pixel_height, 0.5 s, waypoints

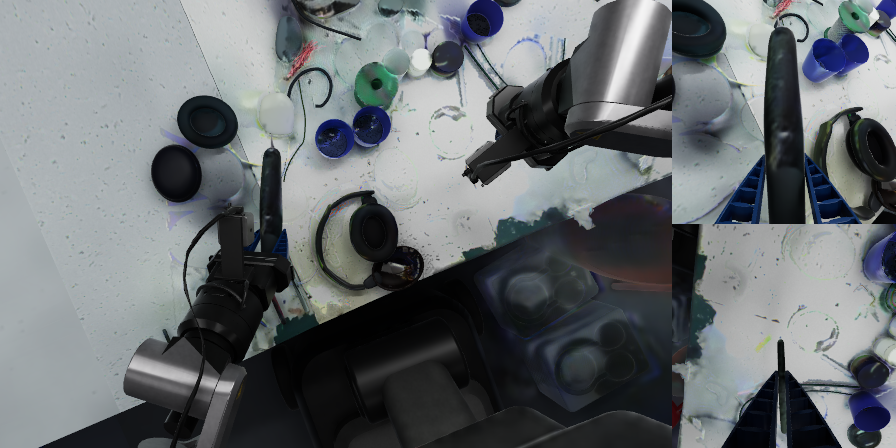R 307 700 122, 4 100 -5, -66 6 74, 6. L -45 758 -28, 27 76 59, 95 -30 -4, 35. Camera 843, 7 100 -1, 100 -7 0

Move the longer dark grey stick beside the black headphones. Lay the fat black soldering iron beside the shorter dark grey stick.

R503138143500501500494 L165313056486462520465
